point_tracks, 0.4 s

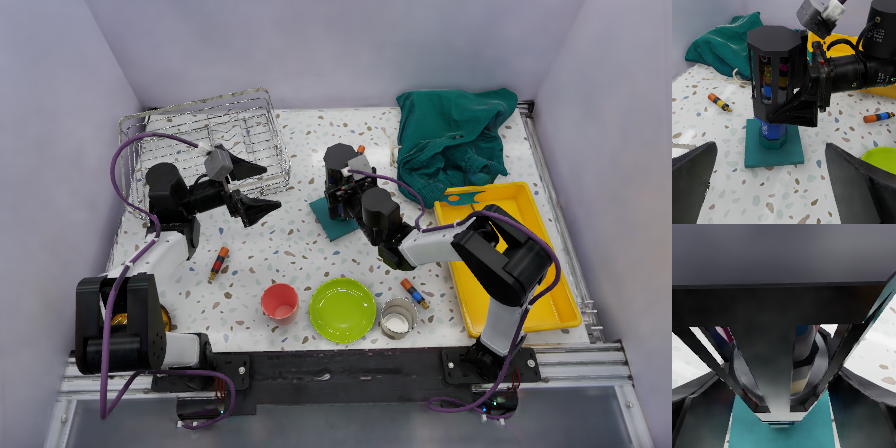R 10 -89 1004, -45 -69 57, 89 -41 20, 69. L -139 -77 882, 92 -34 20, 39 79 -47, 86. Camera 961, 0 -49 -87
0: (365.3, 221.3, 0.936)
1: (323.3, 193.2, 0.995)
2: (357.1, 178.4, 1.013)
10: (210.8, 205.8, 0.859)
11: (276.6, 206.3, 0.858)
12: (260.0, 167.3, 0.907)

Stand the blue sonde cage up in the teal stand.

0: (365.3, 222.8, 0.942)
1: (331.6, 191.2, 1.005)
2: (349.8, 183.5, 1.015)
10: (210.8, 205.9, 0.859)
11: (276.6, 206.3, 0.858)
12: (260.0, 167.4, 0.907)
